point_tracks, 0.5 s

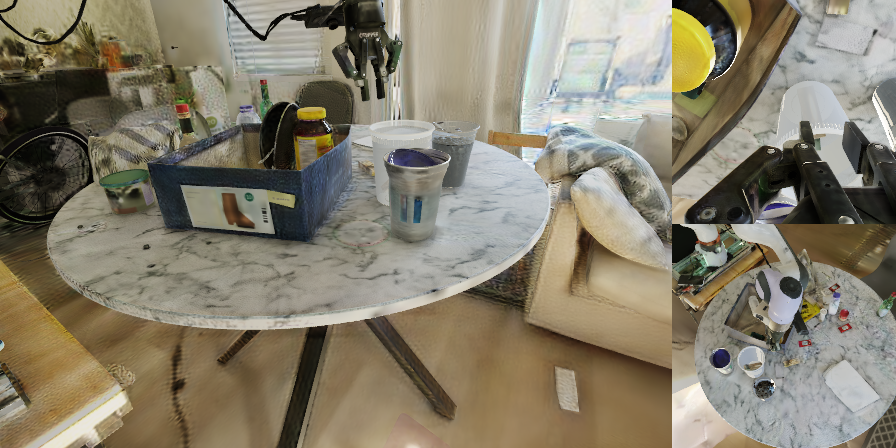R 70 -249 684, 14 96 25, 93 -21 30, 30. Camera 280, -5 -89 -46
0: (365.3, 24.4, 0.654)
1: (360.9, 94.8, 0.677)
2: (384.3, 92.1, 0.692)

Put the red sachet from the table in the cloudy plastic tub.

0: (346.9, 30.7, 0.706)
1: (340.8, 96.2, 0.737)
2: (363.1, 94.0, 0.750)
